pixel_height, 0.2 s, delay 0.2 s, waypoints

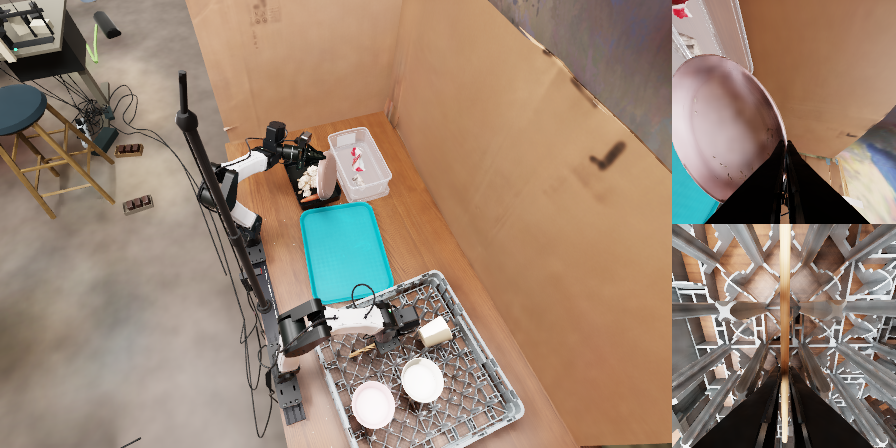R 149 1204 307, 10 99 4, 38 0 -93, 7. L -52 1005 901, 98 17 -5, 17 -98 5, 3. Camera 1277, 0 85 53, 100 0 0

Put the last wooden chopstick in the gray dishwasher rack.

R384338093497500507513 L339177313515534501497
